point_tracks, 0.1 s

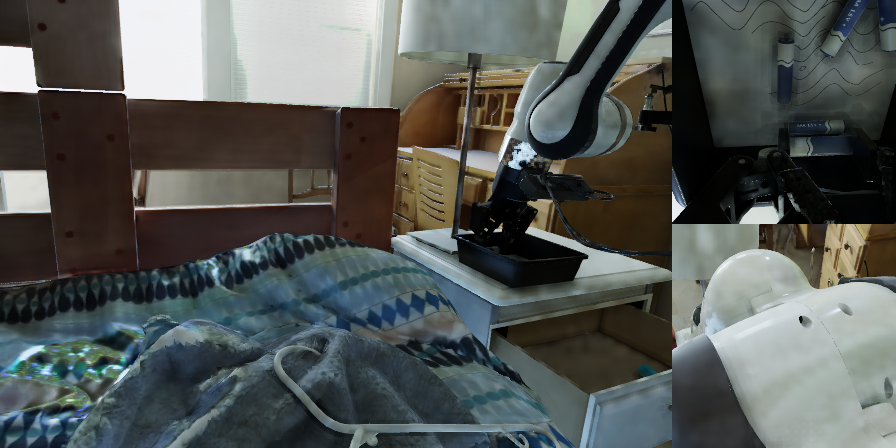R 297 48 881, -19 89 41, -91 -1 -41, 50. Camera 359, 4 -97 -25
0: (511.9, 191.7, 0.832)
1: (504.2, 248.7, 0.896)
2: (476.1, 249.3, 0.867)

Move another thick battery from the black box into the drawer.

0: (533.4, 162.7, 0.798)
1: (516.4, 224.3, 0.853)
2: (504.4, 224.2, 0.841)
